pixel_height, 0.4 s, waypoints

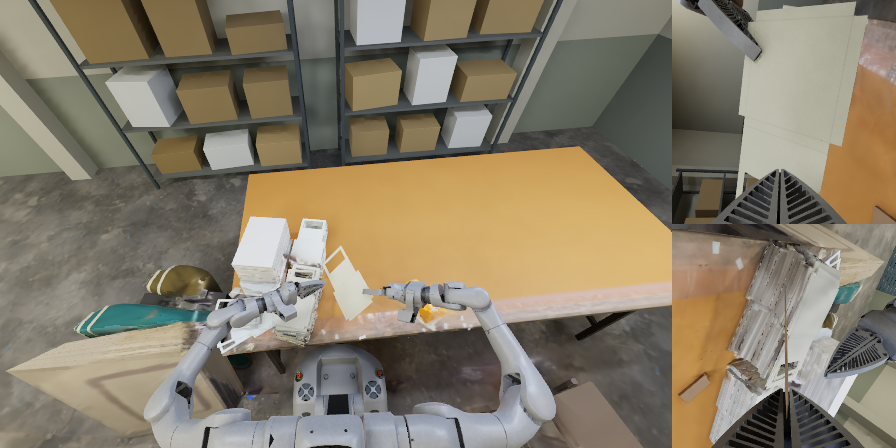R 86 1033 523, -78 53 34, -62 -74 -27, 2. L -89 1058 574, 86 21 46, -12 97 -22, 0. Camera 1333, -2 77 64, 100 3 0

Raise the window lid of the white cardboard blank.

R369289315502496495498 L327278279508508499500
